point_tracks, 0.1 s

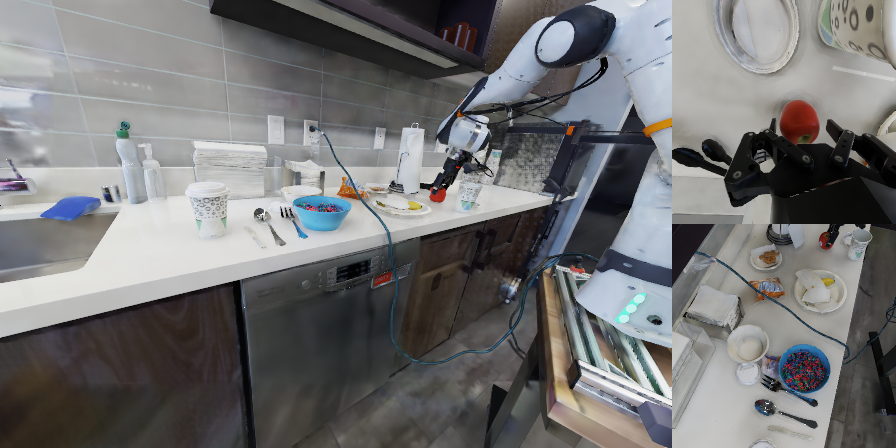R 483 -144 1089, -24 82 52, -76 18 -62, 88. Camera 259, 8 -93 -36
0: (450.7, 169.8, 1.026)
1: (443.4, 192.6, 1.122)
2: (432.3, 194.7, 1.055)

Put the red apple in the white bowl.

0: (450.1, 170.2, 1.031)
1: (442.8, 192.8, 1.128)
2: (431.8, 195.0, 1.060)
